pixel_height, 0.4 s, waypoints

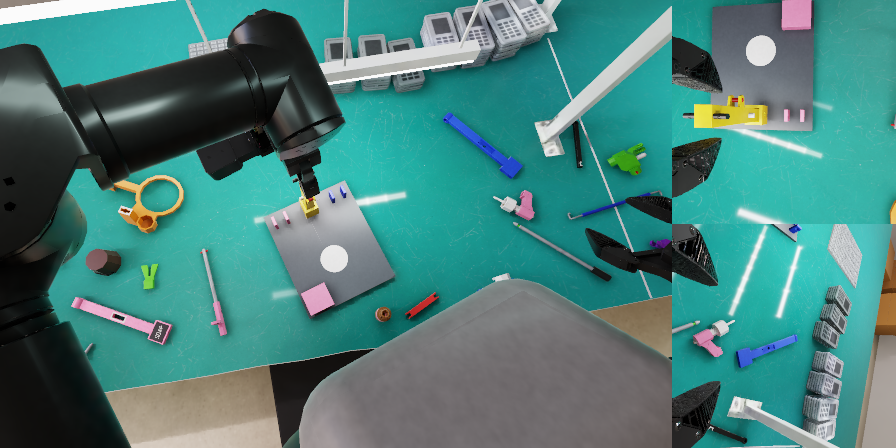R 470 642 202, -44 59 68, 83 -3 56, 92. L -62 665 275, 1 100 0, -44 0 90, 45. Camera 861, 0 96 27, 100 0 0

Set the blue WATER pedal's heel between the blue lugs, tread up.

L301171233500500500501
